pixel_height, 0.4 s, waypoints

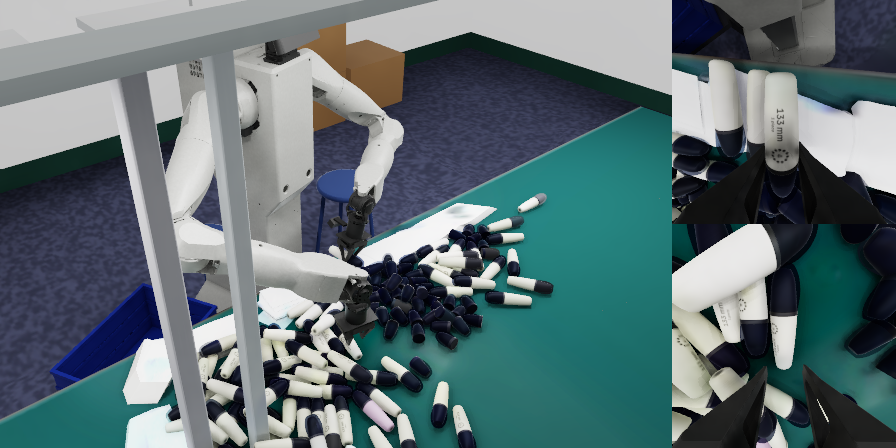R 52 1236 1248, -1 99 13, 89 -5 46, 42. L 41 1247 1628, -18 98 -7, 71 18 68, 35. Camera 1304, 0 56 83, 100 0 0

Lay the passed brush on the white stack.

R355338066501501500501 L349258055500500499489
